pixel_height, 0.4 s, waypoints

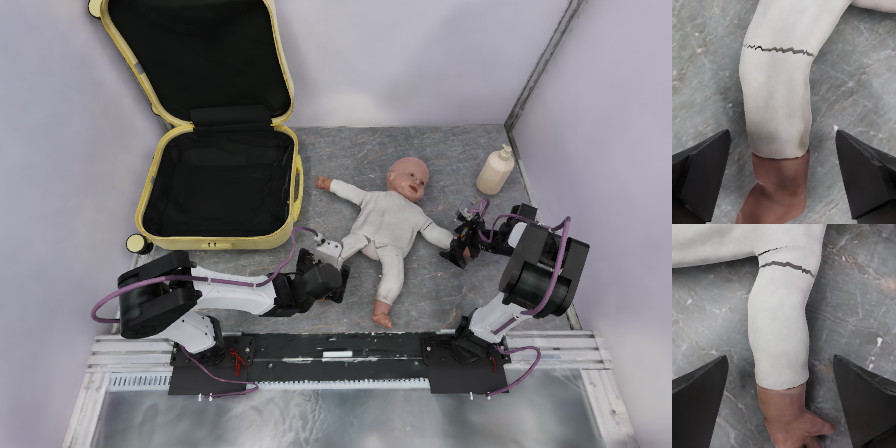R 306 906 470, -69 53 50, 58 -2 82, 87. L -35 904 366, 33 62 71, 91 -2 -41, 82. Camera 937, -1 86 50, 100 1 0

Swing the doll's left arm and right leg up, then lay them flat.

R451244027493502497448 L326277031497500503448
